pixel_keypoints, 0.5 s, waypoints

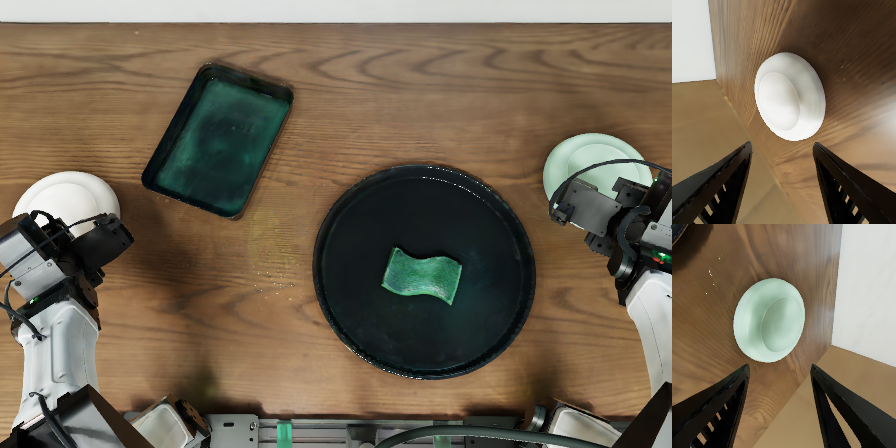R 420 -29 835, 26 -36 89, 27 -86 -43, 62. L -412 35 843, -40 -27 88, 43 79 44, 61. Camera 905, -1 -33 -94

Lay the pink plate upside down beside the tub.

R795516500765508501793433499 L224573491244561493208495489
